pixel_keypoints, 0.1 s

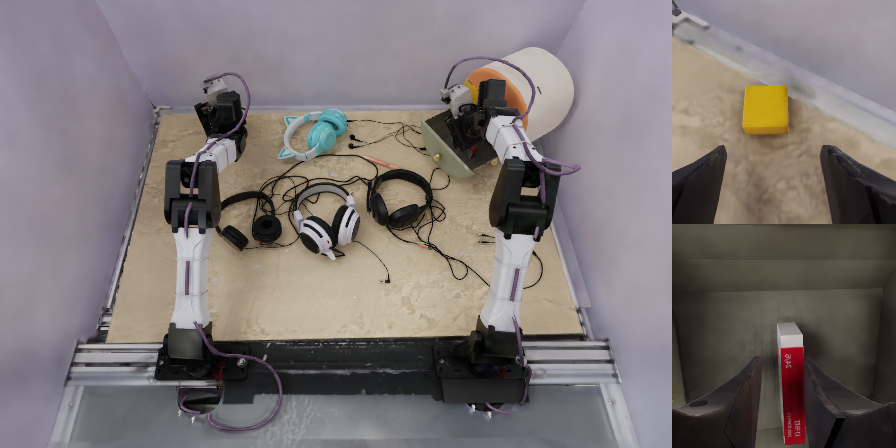R 346 -232 1138, -17 -15 97, 84 -54 7, 27. L -343 -310 1189, -50 -56 66, 85 -45 27, 66. Camera 954, 0 -48 -88

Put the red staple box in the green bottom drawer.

R646372498617382499629370498 L397367500397332501368351499
